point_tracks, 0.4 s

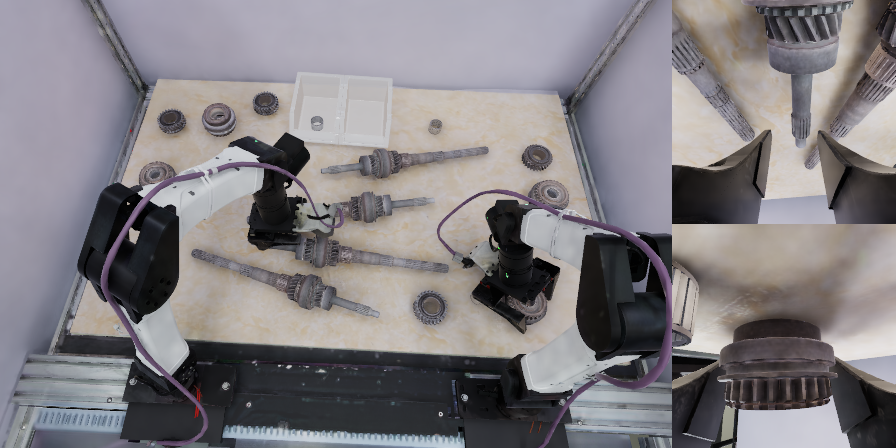R 392 173 834, 29 65 70, 70 -64 31, 90. L -142 23 859, 7 52 85, -10 85 -51, 48. Camera 840, 0 -46 -89
0: (533.5, 276.2, 0.750)
1: (515.5, 329.6, 0.817)
2: (546.0, 290.9, 0.850)
10: (253.8, 202.6, 0.757)
11: (264.4, 249.6, 0.842)
12: (270.4, 221.4, 0.877)

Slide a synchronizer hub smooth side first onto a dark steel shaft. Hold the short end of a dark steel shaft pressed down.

0: (526.0, 269.0, 0.752)
1: (507.4, 322.8, 0.819)
2: (537.8, 284.6, 0.855)
10: (253.2, 210.5, 0.770)
11: (263.6, 257.3, 0.852)
12: (269.1, 229.0, 0.889)
